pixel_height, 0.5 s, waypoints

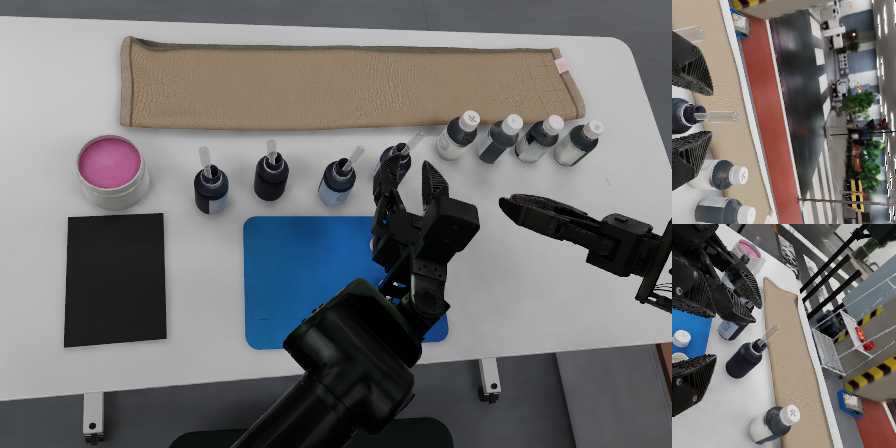R 357 669 325, -69 48 54, 71 56 41, 36. L 237 705 389, 15 28 95, 98 11 -18, 35. Camera 855, 17 91 38, 98 -18 0

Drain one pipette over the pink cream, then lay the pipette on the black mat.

R531229182553460462501 L413164150500500500502
